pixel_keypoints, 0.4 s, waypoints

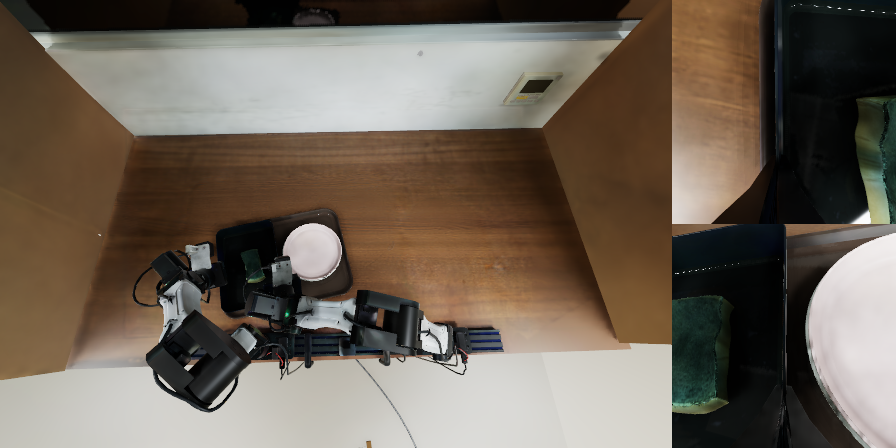R -170 149 873, -25 -44 86, 97 -14 21, 2. L -356 145 876, 3 -6 100, 96 -27 -4, 3. Camera 913, 0 -36 -93

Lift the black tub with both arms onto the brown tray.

R447614504442575504446574502 L365585506387568505383569505
